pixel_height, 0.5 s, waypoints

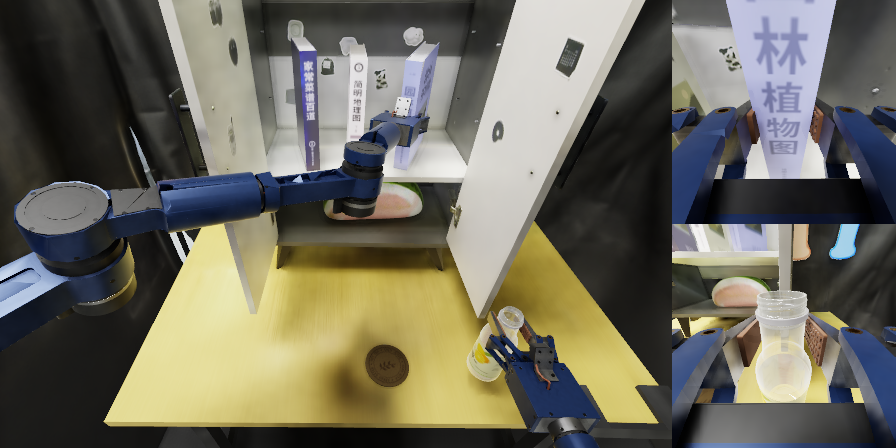R 308 505 337, 3 14 99, 100 -1 -3, 39. L 170 280 726, 39 18 90, 92 0 -40, 34. Base. Camera 730, 0 64 77, 100 0 0

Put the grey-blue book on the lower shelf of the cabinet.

R506321226501499501494 L410118450499500501523 B500500501
